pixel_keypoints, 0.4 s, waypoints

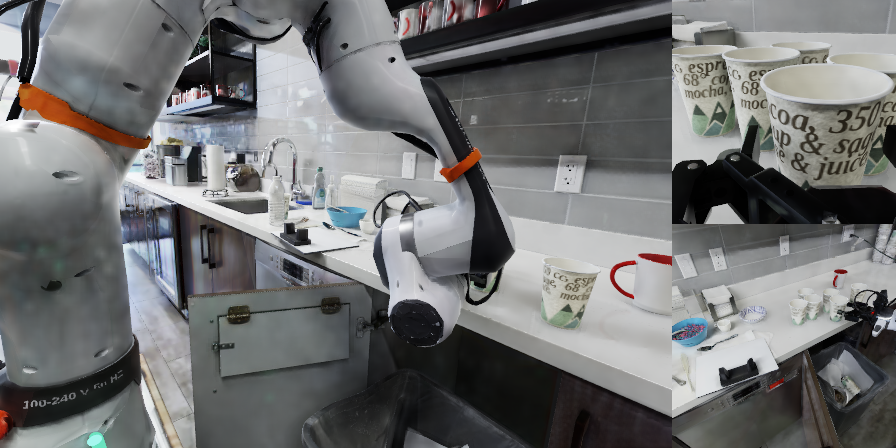R 258 81 716, 46 -14 88, 89 14 -44, 88. Camera 297, 3 -98 -21

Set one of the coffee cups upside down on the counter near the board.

R612574536596548530647561531
